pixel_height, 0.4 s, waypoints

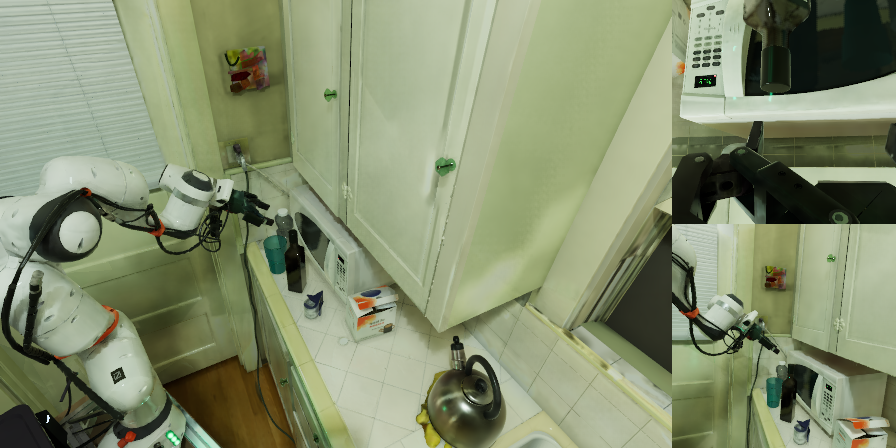R -210 688 985, 78 57 25, -30 -1 95, 88. Camera 1006, 0 59 81, 100 -1 0

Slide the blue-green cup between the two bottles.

R252239186501501491501
